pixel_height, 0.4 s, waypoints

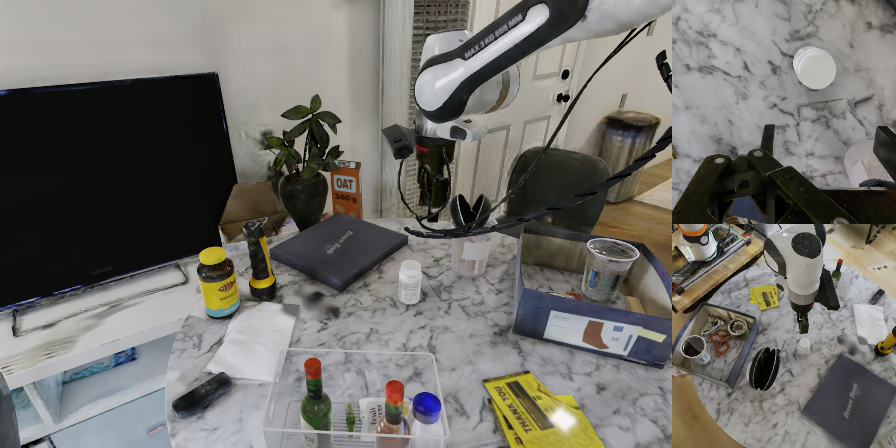R 185 367 763, -3 100 0, -2 0 100, 75. Camera 606, -1 45 89, 100 3 0

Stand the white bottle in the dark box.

R412246149499516496499
